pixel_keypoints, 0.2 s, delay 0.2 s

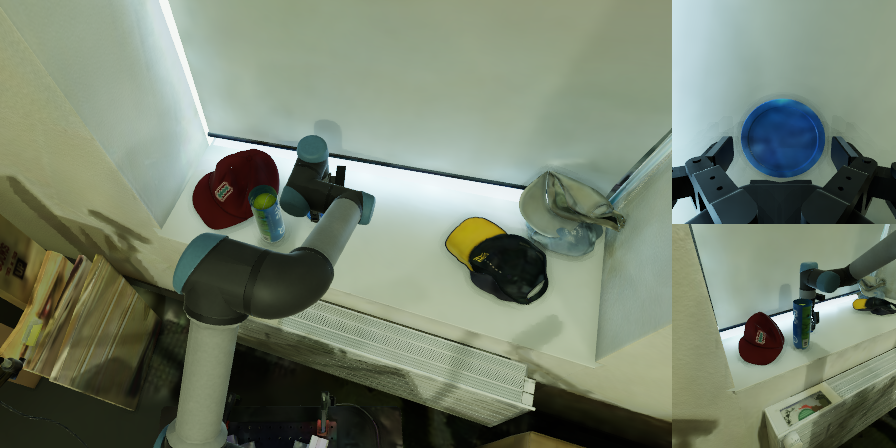R -51 -51 1463, 2 46 89, -9 88 -46, 85. Camera 1293, -2 -46 -89

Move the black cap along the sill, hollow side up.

R503453428510448434501505445
